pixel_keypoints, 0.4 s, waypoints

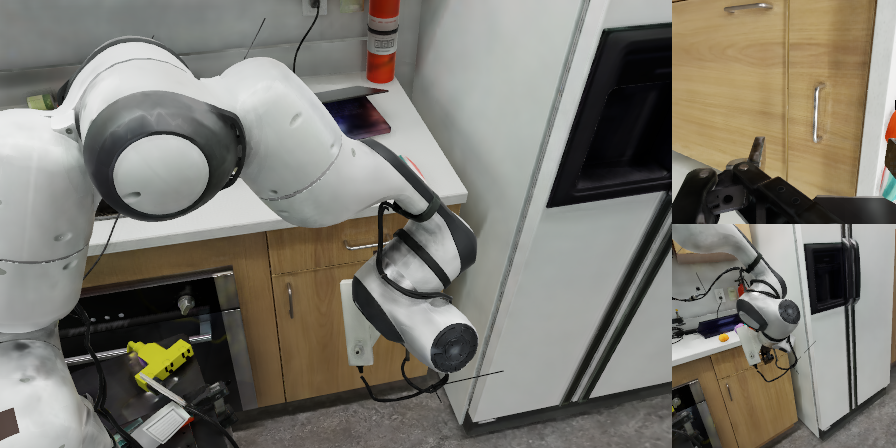R 75 113 1014, -21 -13 97, -11 -98 -15, 88. Camera 960, 0 -74 -67

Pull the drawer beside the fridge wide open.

R560603664543588649542524623
